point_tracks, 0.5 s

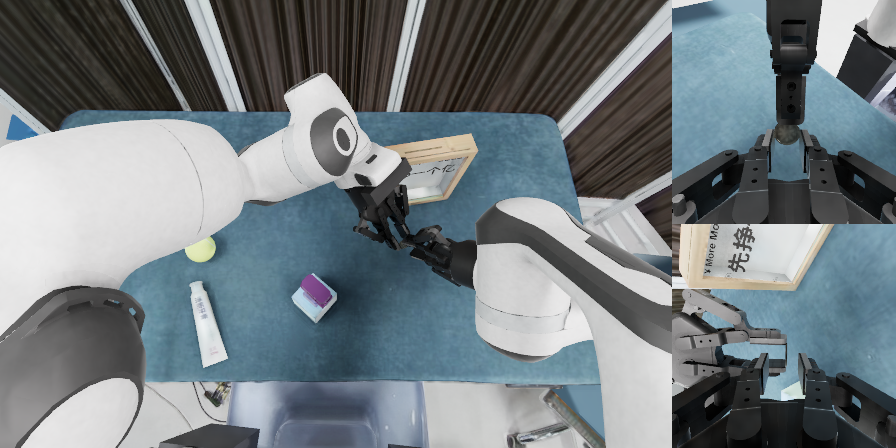R 149 44 677, -54 -16 82, 52 71 48, 28. L 119 24 704, 51 72 47, -67 68 -31, 23. Camera 835, 1 -39 -92
0: (470.8, 263.6, 0.578)
1: (410.7, 238.7, 0.666)
2: (421.3, 256.1, 0.689)
10: (368.6, 189.0, 0.648)
11: (390.9, 244.2, 0.697)
12: (404.4, 229.1, 0.711)

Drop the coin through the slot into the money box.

0: (466.9, 261.1, 0.586)
1: (408.0, 237.4, 0.674)
2: (419.1, 254.7, 0.697)
10: (368.6, 189.0, 0.648)
11: (394.4, 240.2, 0.700)
12: (400.9, 232.9, 0.707)
